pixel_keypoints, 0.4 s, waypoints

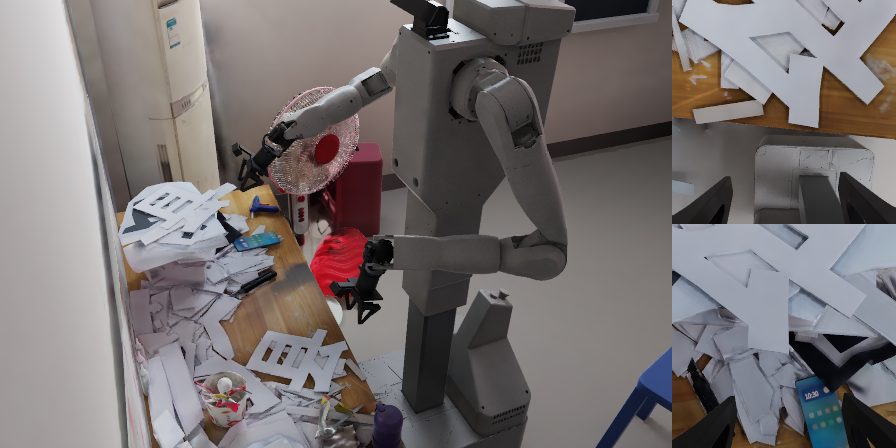R -307 -134 2151, -65 69 30, -20 -55 81, 64. L 56 255 1867, -28 86 43, -42 -52 75, 64. Base. Head 0 60. Camera 1411, 0 -83 -56

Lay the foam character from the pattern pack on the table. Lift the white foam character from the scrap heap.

R430400500408450498406429502 L532582500512619502527648498 B520505500
